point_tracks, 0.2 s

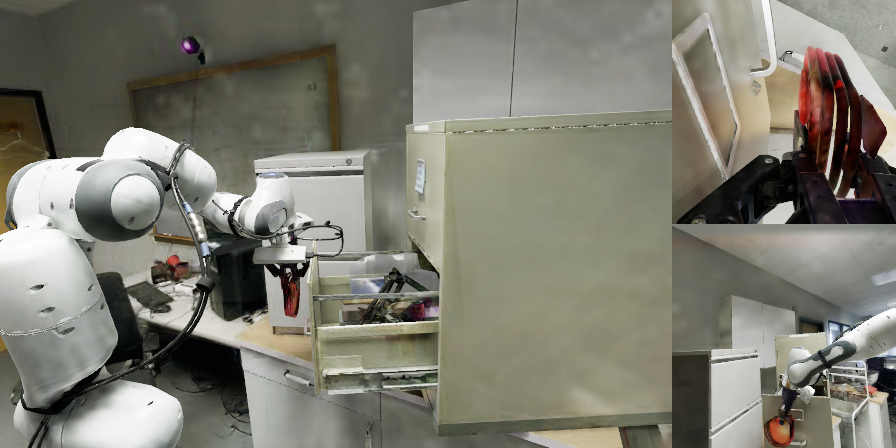R -131 173 1055, 7 85 52, -99 2 11, 25. Camera 752, -5 -97 -24
0: (285.4, 249.8, 0.992)
1: (298.9, 283.0, 1.052)
2: (283.8, 283.0, 1.057)

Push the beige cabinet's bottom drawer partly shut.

0: (307.5, 248.6, 0.996)
1: (315.8, 281.7, 1.058)
2: (309.1, 281.7, 1.060)
